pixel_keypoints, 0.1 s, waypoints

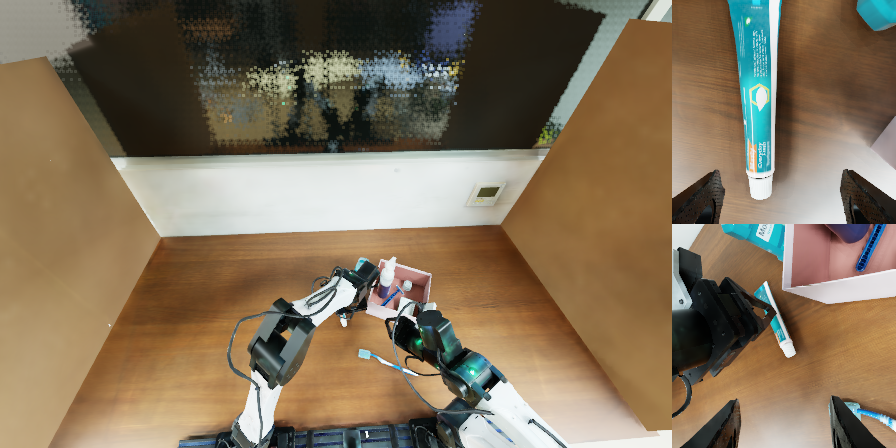R 160 286 722, -41 -3 91, 71 62 34, 42. L 38 278 876, -5 48 88, 96 -20 17, 56. Camera 897, 1 -70 -71

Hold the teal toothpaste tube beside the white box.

R588681499551645501563659497 L510620567515629556497635557
